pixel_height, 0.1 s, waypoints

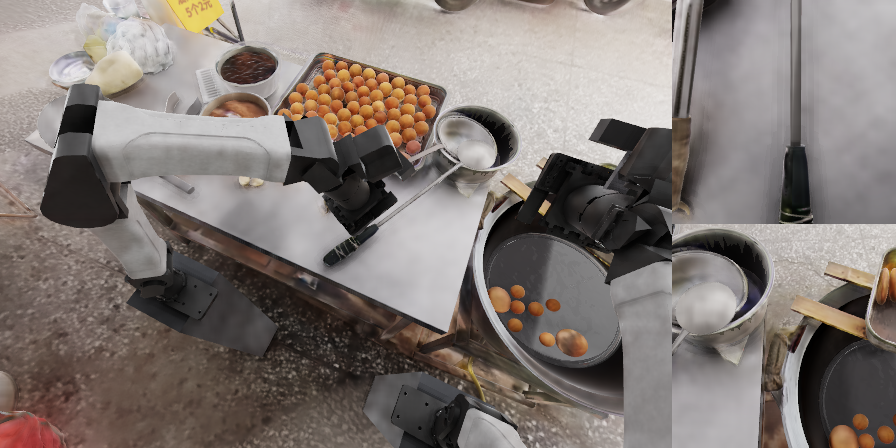R 337 434 228, 30 69 66, 91 1 -42, 73. L 30 541 280, 37 90 23, 55 -1 -83, 51. Camera 946, 0 89 45, 100 0 0

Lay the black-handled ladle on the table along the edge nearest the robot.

L351223397500499502501
